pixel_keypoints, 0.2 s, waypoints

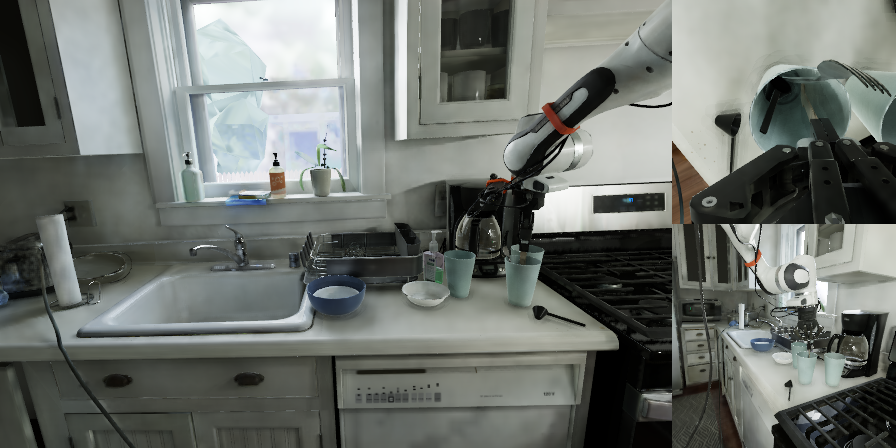R 514 62 926, 10 94 32, 47 -33 82, 2. Camera 452, -4 -97 -22

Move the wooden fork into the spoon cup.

R690473499686537503687534496
